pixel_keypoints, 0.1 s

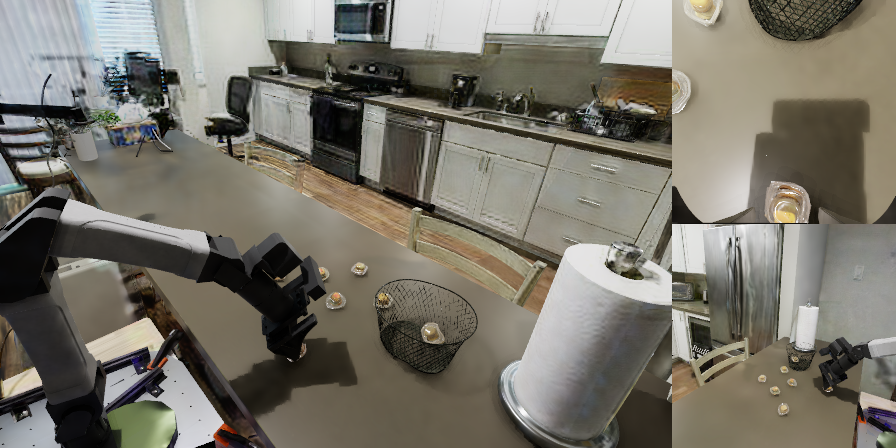R -89 242 696, 54 67 52, 23 47 -85, 54. Camera 578, 3 -88 -48

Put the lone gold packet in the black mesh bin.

R421639509458667504462707511
